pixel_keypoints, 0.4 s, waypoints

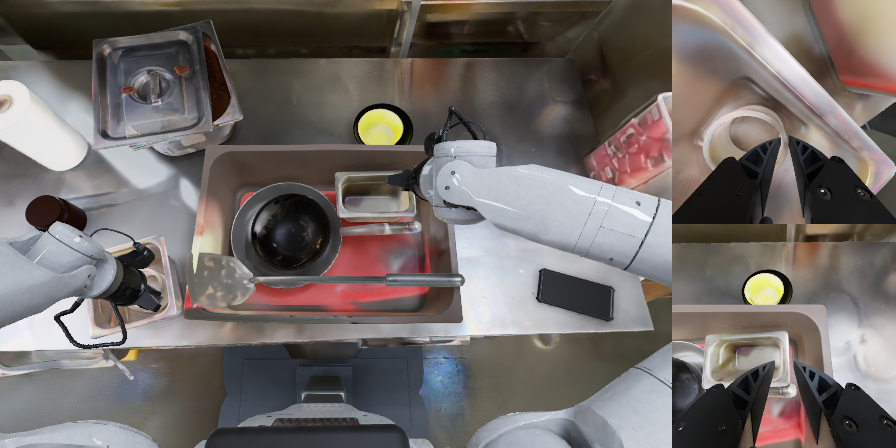R 164 -78 739, -1 -11 99, 100 1 1, 25. L -379 156 787, 12 39 92, 84 45 -30, 20. Camera 857, 2 -32 -95

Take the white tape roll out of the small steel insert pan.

R599442500573441500592441500 L289592513330618512319606510
